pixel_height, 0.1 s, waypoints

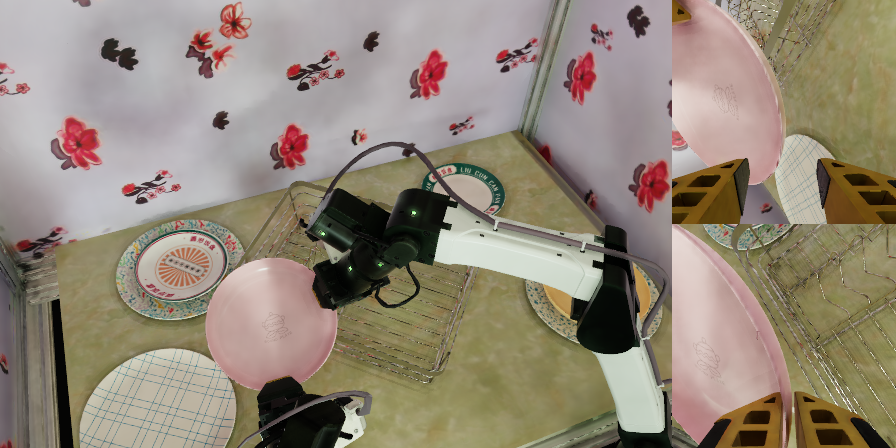R -11 756 554, -42 88 23, 79 23 57, 5. L -67 795 398, -11 53 84, 26 83 -49, 42. Camera 964, 0 73 68, 100 0 0

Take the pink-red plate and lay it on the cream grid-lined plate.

R329297205501500499495 L289392154501503499499
